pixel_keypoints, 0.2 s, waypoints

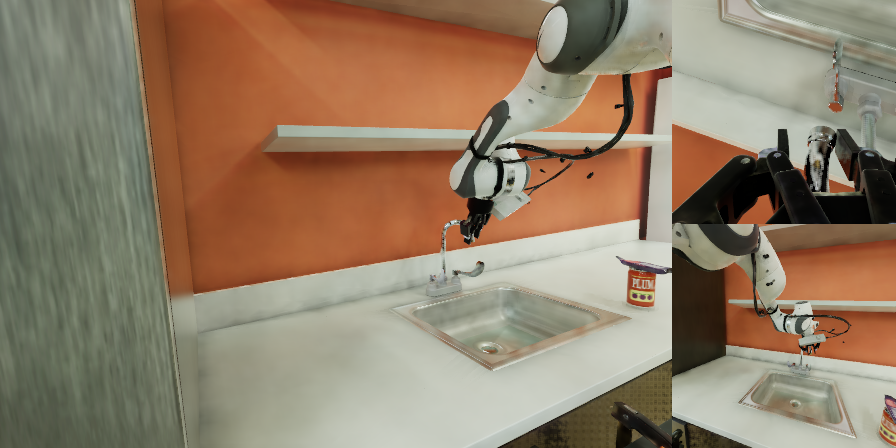R 434 44 1045, 6 80 60, -78 41 -47, 37. Camera 374, -6 -99 -12

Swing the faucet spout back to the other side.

R639475498636517497627527500
